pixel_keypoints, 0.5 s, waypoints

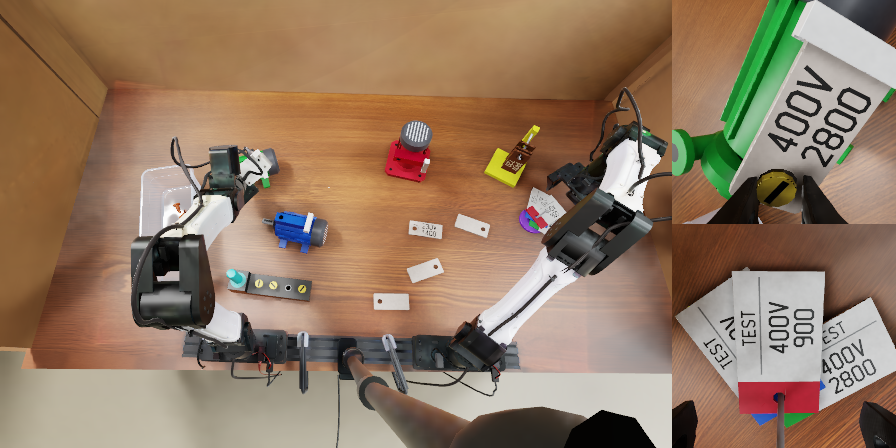R 566 -58 918, -1 36 93, 50 81 -31, 79. L -255 -120 941, -17 -32 93, 65 67 35, 19. Camera 930, -1 -36 -93

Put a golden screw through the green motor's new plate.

R755432500710441501739491499 L401445503405445504400416501
